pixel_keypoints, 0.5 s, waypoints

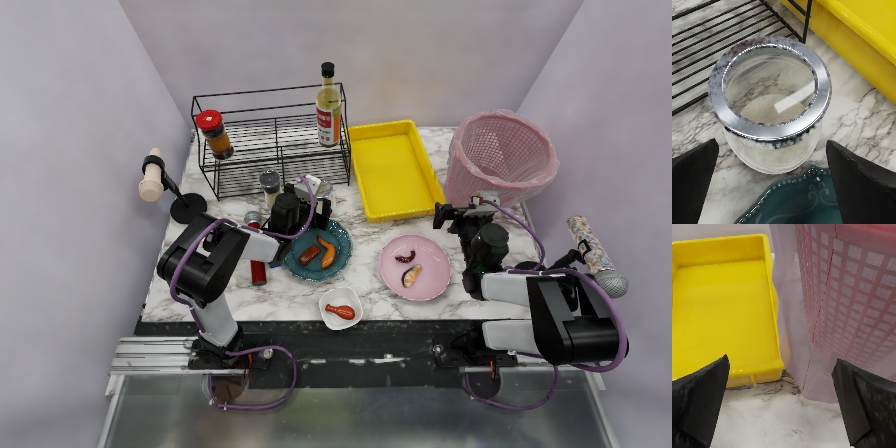R 324 -53 864, -4 -85 52, 100 -3 2, 88. L -59 -58 944, 43 -58 69, 89 39 -23, 87. Camera 852, 0 -49 -87

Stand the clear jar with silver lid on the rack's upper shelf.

R629529500598472500637470500 L467492519503469518469449520
